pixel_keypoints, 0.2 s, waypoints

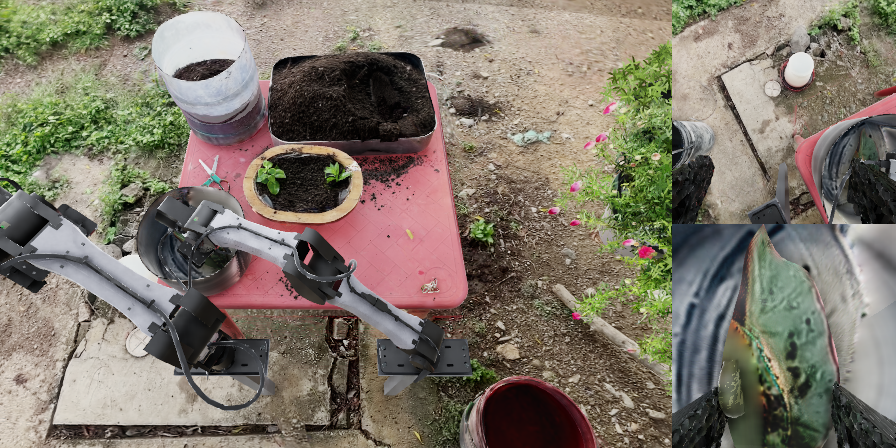R -334 60 1017, -30 24 92, 58 -72 38, 66. L -498 50 714, -43 20 88, 48 -77 41, 94. Camera 962, -1 -47 -88

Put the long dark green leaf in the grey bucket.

R369520500354560495384511505 L209525500247505500198581500
